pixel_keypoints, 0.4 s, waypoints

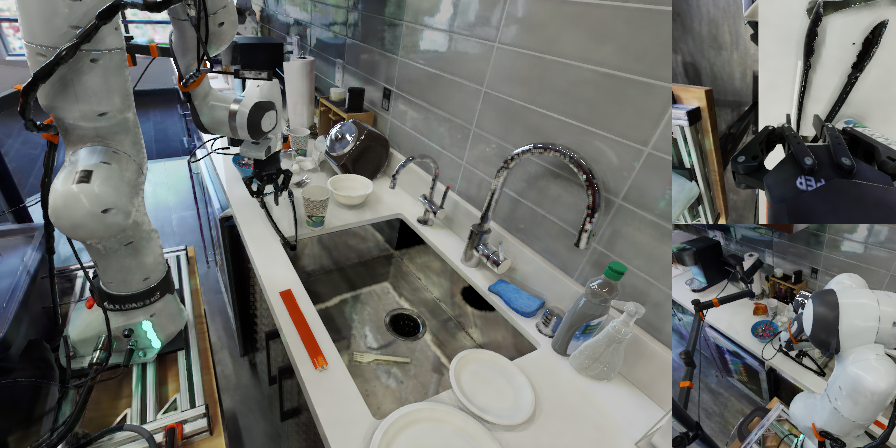R -191 -61 1054, -6 82 56, 88 -22 42, 41. Camera 803, 6 -82 -56

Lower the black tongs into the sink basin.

R435442540427497541445493534
